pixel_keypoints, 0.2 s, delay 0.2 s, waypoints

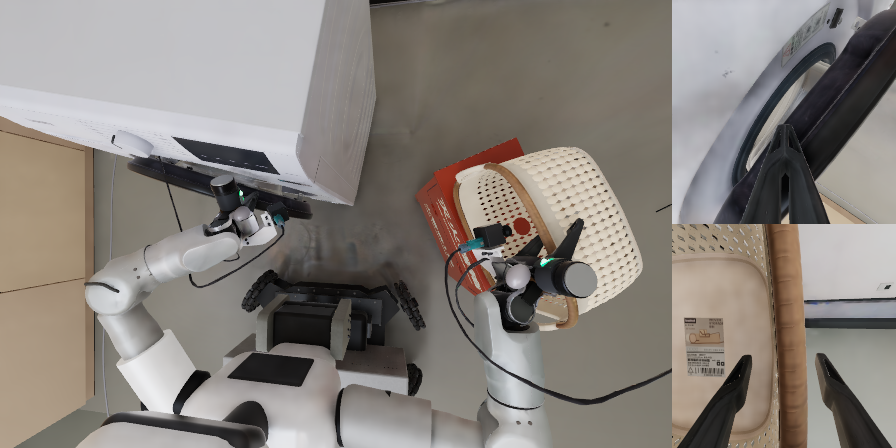R 326 1 421, 63 -77 11, 6 -9 -99, 41. L -171 -61 625, 12 -57 81, 20 81 55, 0. Camera 1236, -16 0 -99

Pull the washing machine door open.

R678600500709505502744500502 L392513491421475498418463501
